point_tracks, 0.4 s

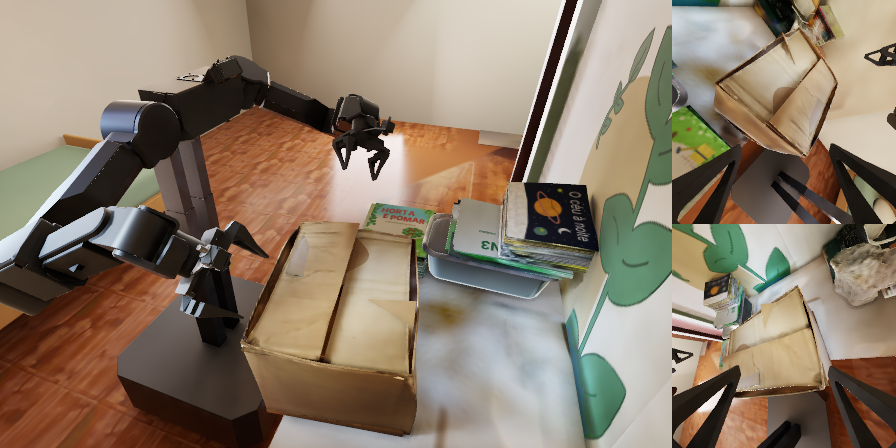R -136 94 592, 76 45 47, -32 88 -34, 98. L 62 -135 959, -7 97 -23, -78 -20 -59, 98. Camera 768, 0 -83 -56
0: (175.7, 251.5, 0.536)
1: (263.4, 249.7, 0.612)
2: (233.5, 320.3, 0.572)
10: (362.9, 127.6, 0.987)
11: (342.4, 163.9, 0.924)
12: (376.9, 177.1, 0.994)

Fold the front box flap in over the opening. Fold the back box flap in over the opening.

done
